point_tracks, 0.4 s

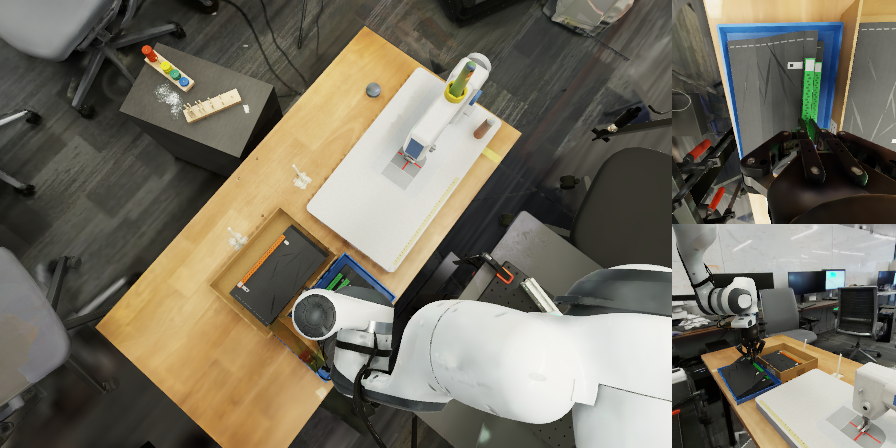R -31 213 908, 0 19 98, -75 -65 13, 12. Camera 1007, 0 -19 -98
0: (321.8, 309.6, 0.791)
1: (328.5, 312.0, 0.906)
2: (319.2, 303.4, 0.911)

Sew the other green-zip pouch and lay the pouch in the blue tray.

0: (316.6, 303.7, 0.811)
1: (322.1, 304.9, 0.927)
2: (316.3, 299.8, 0.930)
